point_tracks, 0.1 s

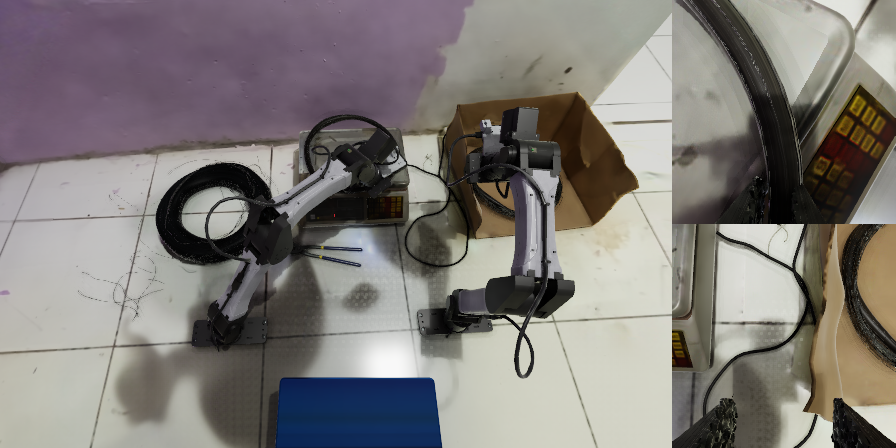R 346 -131 860, -2 -5 100, 100 -4 2, 46. L 126 -120 1009, 36 7 93, 54 80 -27, 14. Camera 992, 0 -46 -89
0: (499.7, 165.5, 0.740)
1: (462.5, 171.7, 0.859)
2: (489.2, 170.6, 0.861)
10: (367.8, 174.1, 0.897)
11: (382.7, 187.1, 1.004)
12: (376.0, 178.1, 1.013)

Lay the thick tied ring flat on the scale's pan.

0: (499.7, 165.6, 0.740)
1: (462.7, 171.8, 0.859)
2: (489.0, 170.7, 0.861)
10: (367.5, 174.5, 0.899)
11: (380.2, 186.2, 1.009)
12: (376.3, 180.9, 1.014)
